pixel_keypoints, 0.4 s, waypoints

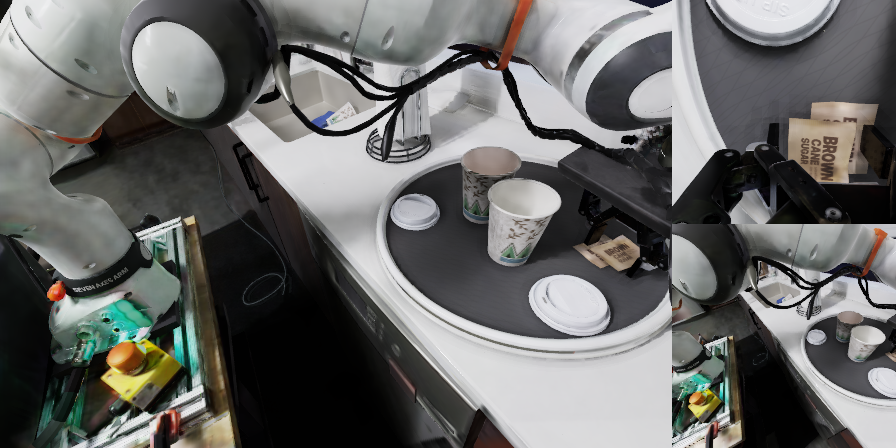R 405 45 480, 14 73 67, -31 -61 73, 65. Camera 447, -15 -73 -67

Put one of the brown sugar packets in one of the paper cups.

R814448500796570515754525487
